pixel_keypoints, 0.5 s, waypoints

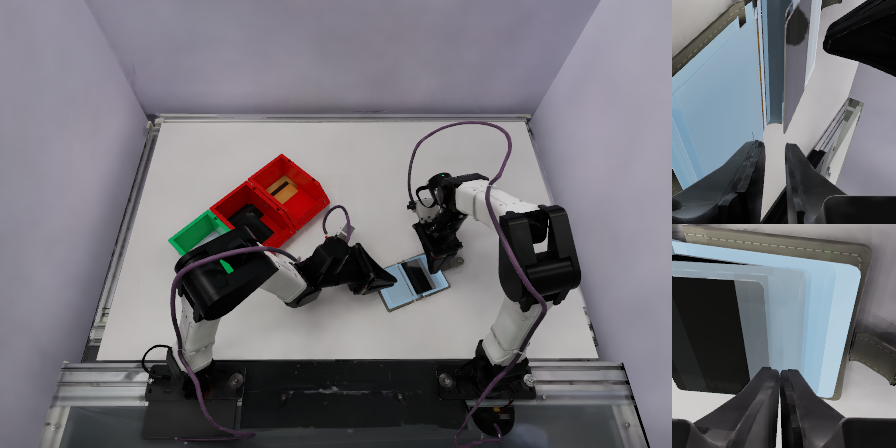R 229 102 1004, -18 58 79, 91 -20 36, 0. L 123 128 981, 84 -5 55, 41 -61 -68, 12. Camera 948, 0 -51 -86

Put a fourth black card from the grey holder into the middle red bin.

R614525513590567514597564513 L520591520565575513558585514
